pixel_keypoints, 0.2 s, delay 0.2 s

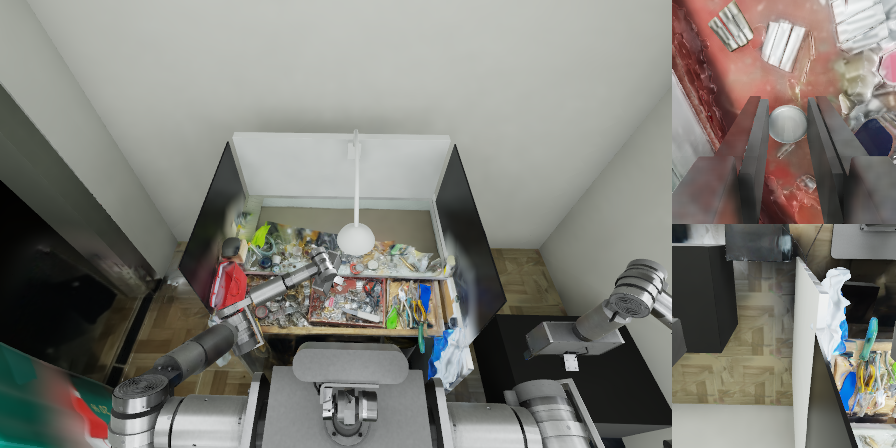R 515 322 810, 1 62 78, -100 -1 1, 80. L -13 236 1317, 15 47 87, -39 84 -38, 14. Camera 1143, 0 -64 -77

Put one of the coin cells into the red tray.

R735671501727696501689696501 L492577517494600513499584517
